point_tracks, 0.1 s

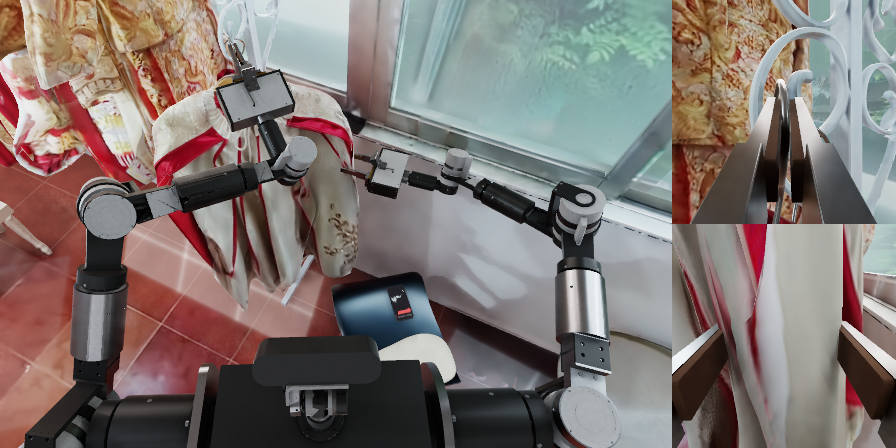R 36 -179 1186, -95 -26 17, 32 -79 53, 54. L -218 -371 871, -41 -91 12, 89 -37 25, 4. Camera 1558, 1 -56 -83
0: (388.1, 172.6, 1.166)
1: (344.4, 171.8, 1.167)
2: (352.0, 153.7, 1.206)
10: (255.7, 99.7, 0.856)
11: (239.5, 49.5, 0.874)
12: (228.9, 52.4, 0.867)

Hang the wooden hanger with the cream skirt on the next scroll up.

0: (388.5, 172.1, 1.165)
1: (345.0, 170.6, 1.168)
2: (352.0, 154.0, 1.204)
10: (256.0, 99.1, 0.854)
11: (238.9, 49.1, 0.871)
12: (229.9, 51.5, 0.866)
